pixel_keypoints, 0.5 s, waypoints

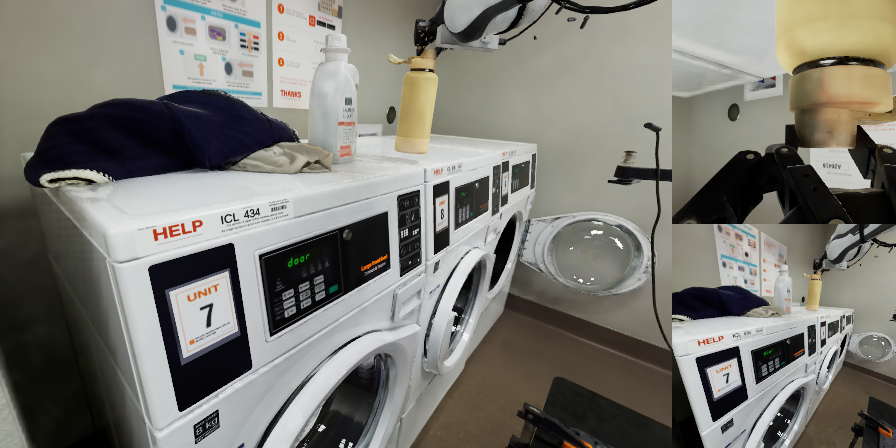R 239 -449 850, -17 13 98, -98 0 -17, 40. Camera 136, 6 -94 -34

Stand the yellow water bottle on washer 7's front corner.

R597160328565223343557221344
